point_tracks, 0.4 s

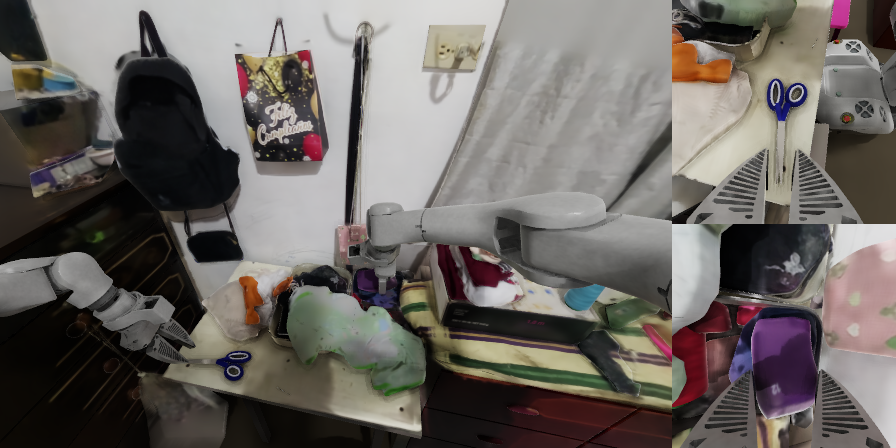R 149 177 892, 12 53 84, 4 -85 53, 83. L -398 341 719, 38 73 56, 0 61 -79, 33. Base. Camera 766, 0 -81 -59
0: (382.0, 262.6, 0.791)
1: (382.2, 293.1, 0.864)
2: (380.6, 263.2, 0.919)
10: (151.1, 329.3, 0.652)
11: (181.4, 362.7, 0.698)
12: (190.1, 342.9, 0.740)
base: (0.000, 0.000, 0.000)

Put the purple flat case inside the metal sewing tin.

0: (380.1, 265.0, 0.811)
1: (380.3, 293.3, 0.886)
2: (379.0, 266.8, 0.936)
10: (151.1, 329.3, 0.652)
11: (181.2, 363.0, 0.698)
12: (190.2, 342.7, 0.741)
